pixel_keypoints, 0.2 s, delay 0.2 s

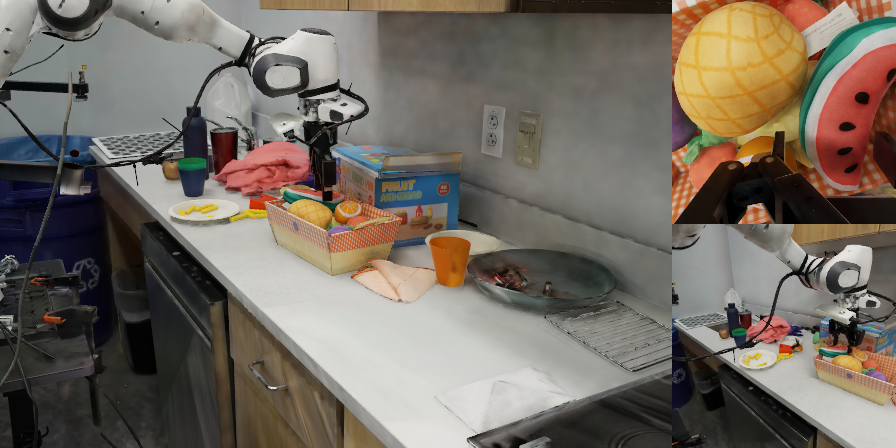R -28 -69 1506, 3 92 40, -26 -38 89, 65. Camera 508, 0 -95 -30

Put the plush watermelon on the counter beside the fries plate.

R485389506492475512484455507
